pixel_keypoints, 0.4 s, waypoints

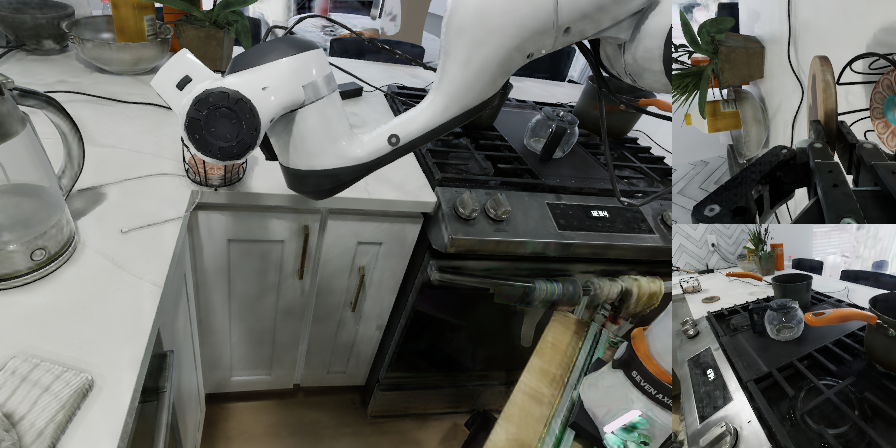R -202 -191 691, -28 -29 92, -4 96 29, 10. Camera 461, 14 -77 -62

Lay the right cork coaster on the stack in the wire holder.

R378344488377334494378353489
